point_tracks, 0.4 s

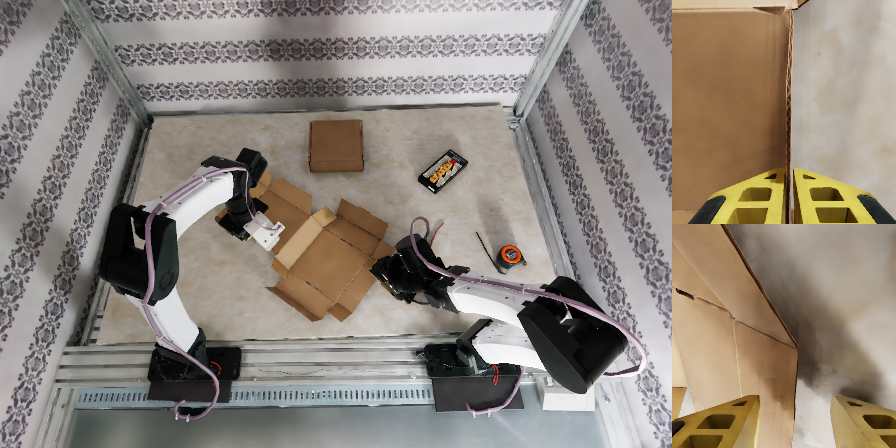R 106 129 972, -50 7 86, 64 70 32, 34. L -210 20 986, -1 48 88, -59 70 -39, 1. Camera 936, -2 -49 -87
0: (413.3, 279.9, 0.869)
1: (373.2, 270.2, 0.964)
2: (386.8, 284.8, 0.981)
10: (240.3, 206.7, 0.880)
11: (247.1, 235.1, 0.981)
12: (253.0, 228.9, 0.990)

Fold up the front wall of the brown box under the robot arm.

0: (411.9, 278.1, 0.868)
1: (372.1, 268.3, 0.963)
2: (385.8, 283.1, 0.980)
10: (240.2, 206.7, 0.880)
11: (247.3, 234.8, 0.981)
12: (252.8, 229.0, 0.989)
